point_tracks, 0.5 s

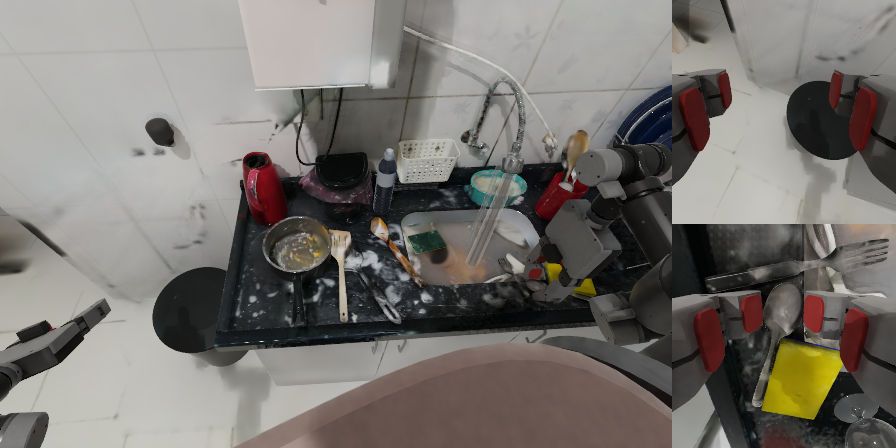R 532 168 853, 0 66 75, 3 -75 66, 37. L -635 228 782, -32 -9 94, 90 -34 27, 106. Base. Head -24 52. Camera 776, 0 -63 -78
0: (558.9, 261.3, 0.762)
1: (539.6, 296.6, 0.834)
2: (531.5, 277.8, 0.871)
10: (50.7, 338.4, 0.669)
11: (104.5, 306.7, 0.799)
12: (46.6, 328.3, 0.765)
base: (0.000, 0.000, 0.000)
head: (-0.419, 0.902)

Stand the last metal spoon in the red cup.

0: (563.5, 260.3, 0.755)
1: (540.5, 295.1, 0.828)
2: (532.5, 276.1, 0.865)
10: (50.7, 338.3, 0.669)
11: (104.6, 306.7, 0.799)
12: (46.7, 328.2, 0.765)
head: (-0.419, 0.901)
